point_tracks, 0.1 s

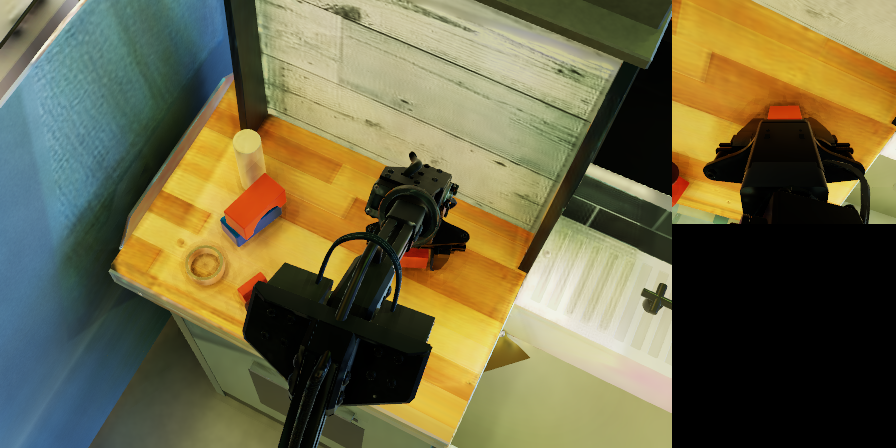R 80 29 888, 1 38 93, 100 7 -4, 36. Camera 843, 0 -41 -91
0: (423.1, 206.4, 0.777)
1: (386.2, 250.3, 0.889)
2: (440.3, 254.1, 0.887)

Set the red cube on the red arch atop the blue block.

0: (421.9, 202.6, 0.776)
1: (392.4, 246.8, 0.888)
2: (433.3, 249.3, 0.887)
